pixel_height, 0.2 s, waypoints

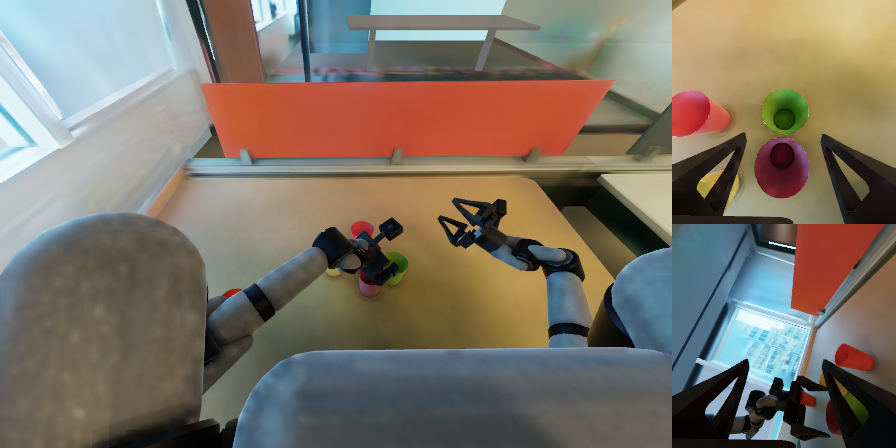R 288 441 474, -75 -22 63, -1 95 32, 89. L 127 564 407, 58 74 34, 51 -1 -86, 89. Base. Camera 683, 0 72 70, 100 0 0

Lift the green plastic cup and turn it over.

R449211241500500500500 L383262116500500500500 B500500500
